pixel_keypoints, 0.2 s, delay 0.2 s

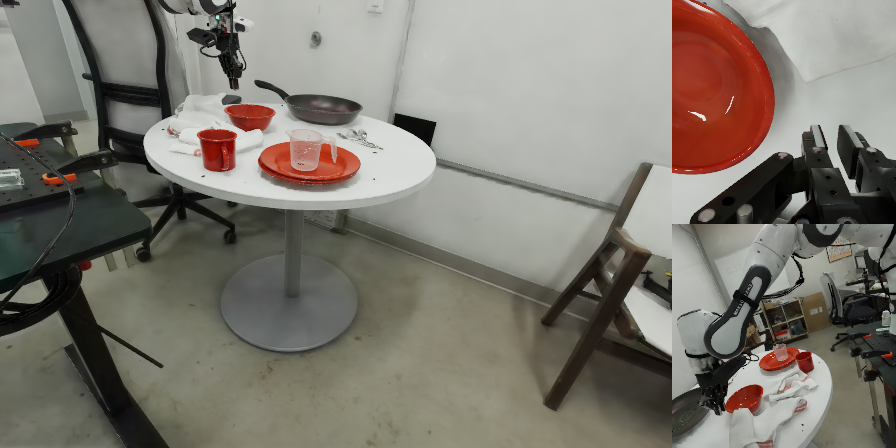R -350 -476 1131, -3 76 65, -65 -51 56, 16. Camera 341, 11 -85 -52

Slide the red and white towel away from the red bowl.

R386249499396308496389303502
